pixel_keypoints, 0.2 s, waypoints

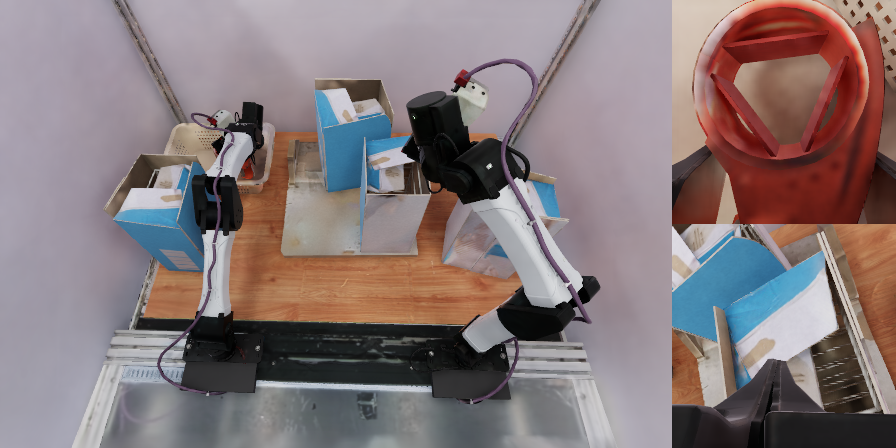R 166 -171 706, 12 -57 81, 90 40 15, 0. L -329 -222 1161, -62 -4 78, 56 -72 41, 72. Camera 952, -2 -51 -86

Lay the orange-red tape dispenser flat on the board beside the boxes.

R587411500578370500587376500 L417388481406387475396402491
